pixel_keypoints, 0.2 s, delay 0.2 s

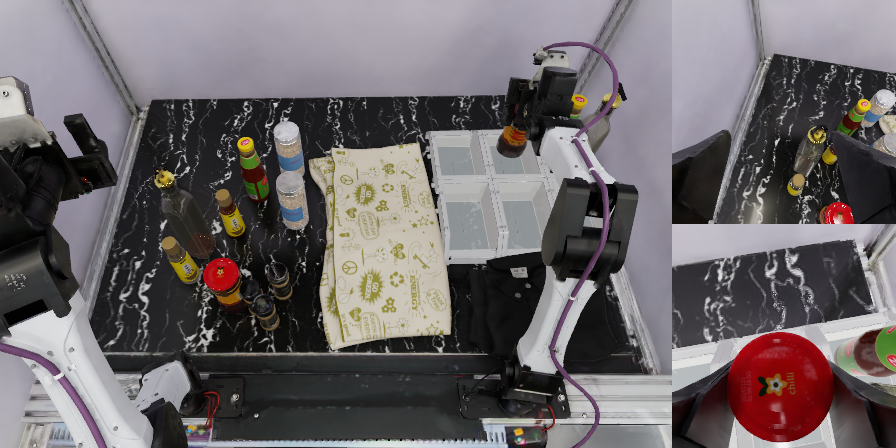R 418 -246 1061, 15 -49 86, 99 13 -10, 67. L -361 -97 637, -20 -72 66, 98 -20 8, 86. Camera 953, -2 -51 -86

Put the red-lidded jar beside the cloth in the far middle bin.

R693377534671351530692354534 L214486500
